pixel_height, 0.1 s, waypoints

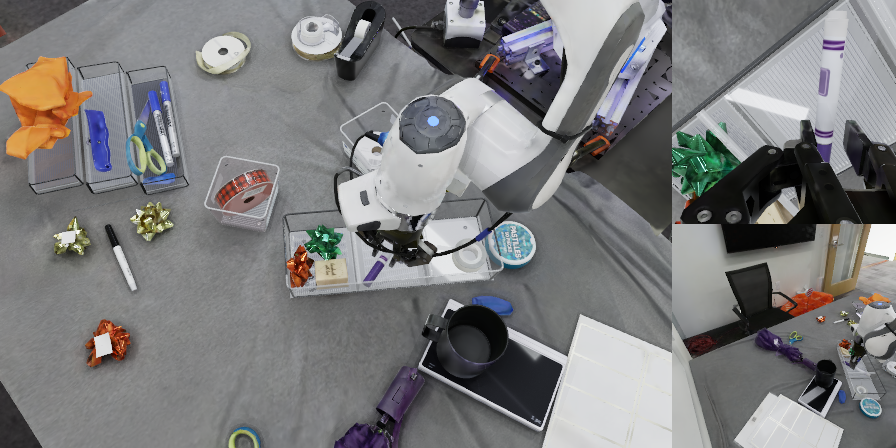R 81 833 367, -7 100 1, 83 6 -56, 29. Camera 863, 0 89 45, 100 0 0

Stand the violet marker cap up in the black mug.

R381262019496500500499
